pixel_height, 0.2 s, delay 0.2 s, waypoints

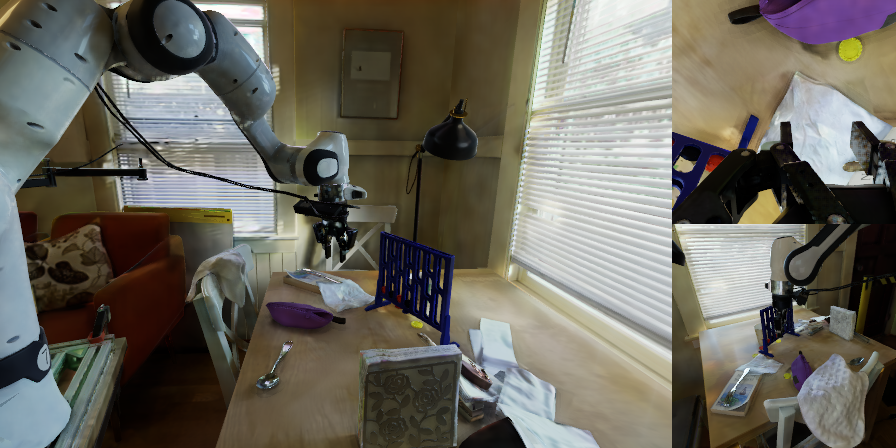R 3 303 899, 5 100 8, -82 -1 57, 48. Camera 484, 0 22 97, 100 -1 0

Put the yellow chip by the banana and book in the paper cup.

R320272128497492502500
